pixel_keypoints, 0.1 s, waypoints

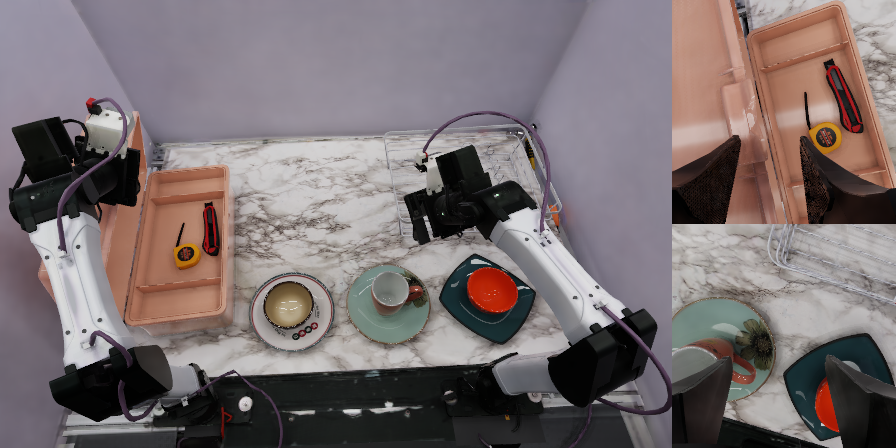R 202 7 847, -21 1 98, 92 -33 20, 76. L -398 -80 752, -3 -36 93, 97 23 12, 49. Camera 924, -1 -55 -84

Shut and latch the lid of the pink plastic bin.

R624505500574517499616493501 L247459500299428498256418493
